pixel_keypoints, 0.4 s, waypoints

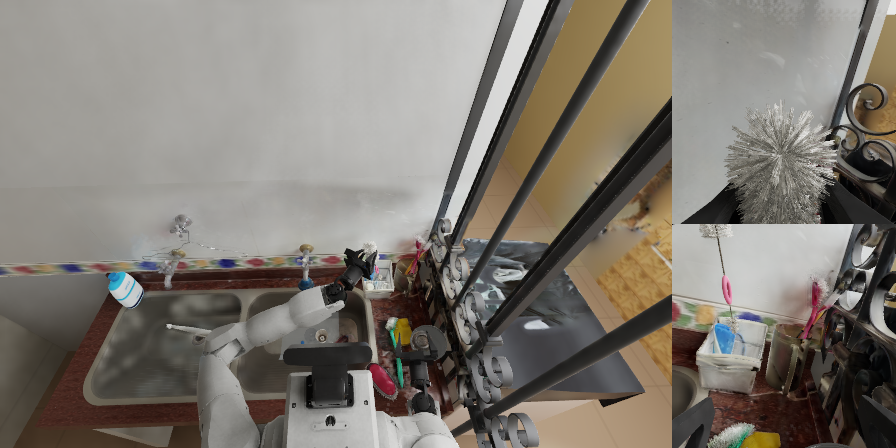R 268 387 1023, 2 -77 63, 97 -13 -19, 89. L 128 103 1096, 60 -67 44, 76 30 -58, 43. Camera 1220, -2 -68 -73

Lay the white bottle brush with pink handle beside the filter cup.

R582723499561667500593665500 L503591477526561501521558477
